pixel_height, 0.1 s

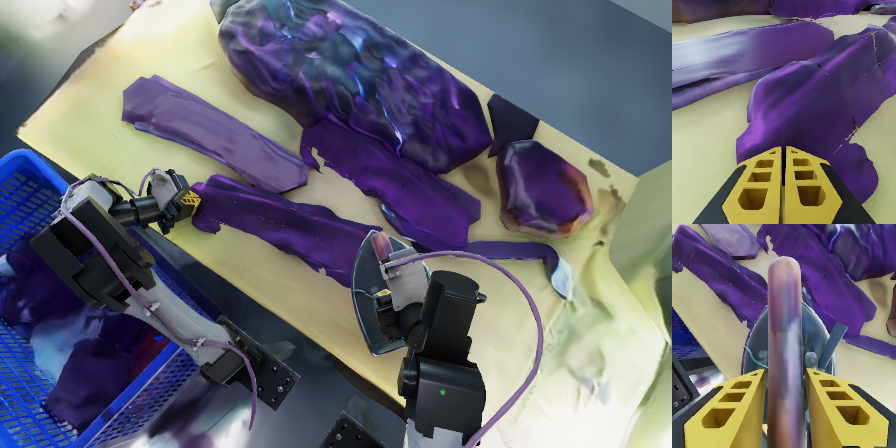R 104 670 68, -13 83 54, 95 -5 30, 30. L -316 867 292, 71 58 40, 53 -7 -85, 0. Camera 888, 0 96 26, 100 0 0

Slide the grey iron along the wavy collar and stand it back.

R409305208495498506470 L186193059506500502501
